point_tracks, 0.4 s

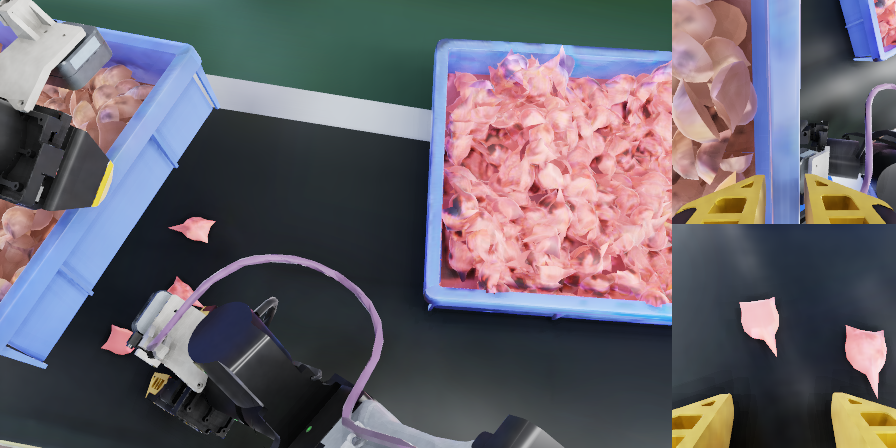R -149 125 789, -67 -13 73, 50 -81 31, 45. L -187 -34 625, 49 24 84, 80 24 -54, 14. Camera 800, 0 -38 -93
0: (254.6, 390.5, 0.701)
1: (160.1, 385.3, 0.779)
2: (198.6, 326.6, 0.800)
10: (-52.6, 124.0, 0.525)
11: (102.8, 183.8, 0.616)
12: (73.5, 174.1, 0.634)

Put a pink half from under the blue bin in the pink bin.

0: (232.4, 386.8, 0.701)
1: (134.2, 379.9, 0.773)
2: (174.1, 321.3, 0.795)
10: (-52.5, 124.0, 0.525)
11: (96.4, 181.8, 0.620)
12: (79.3, 176.1, 0.631)
